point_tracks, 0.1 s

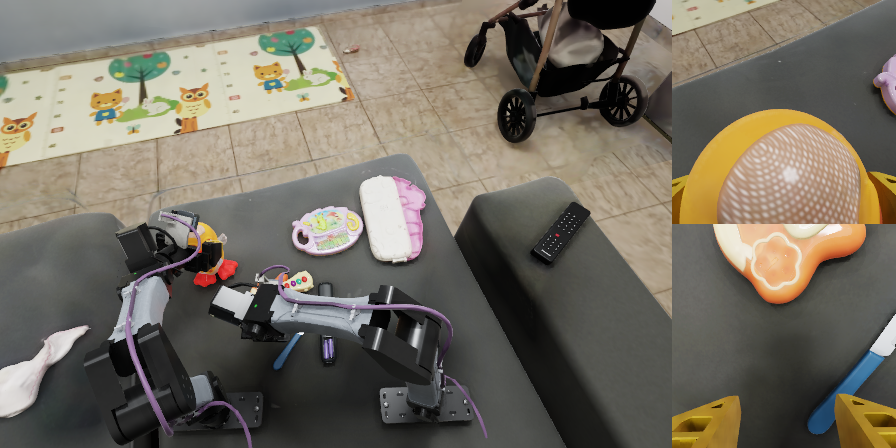R -157 234 857, -15 33 93, 99 7 13, 47. L -327 39 905, 25 -35 90, 96 21 -18, 83. Camera 935, 1 -54 -84
0: (265.5, 322.6, 0.745)
1: (252.1, 326.5, 0.853)
2: (281.7, 327.6, 0.862)
10: (167.1, 262.4, 0.797)
11: (219.0, 245.0, 0.896)
12: (180.7, 235.6, 0.914)

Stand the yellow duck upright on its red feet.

0: (269.8, 330.9, 0.746)
1: (266.3, 332.6, 0.862)
2: (293.8, 340.5, 0.853)
10: (166.5, 263.0, 0.800)
11: (211.0, 242.5, 0.901)
12: (188.0, 235.7, 0.912)
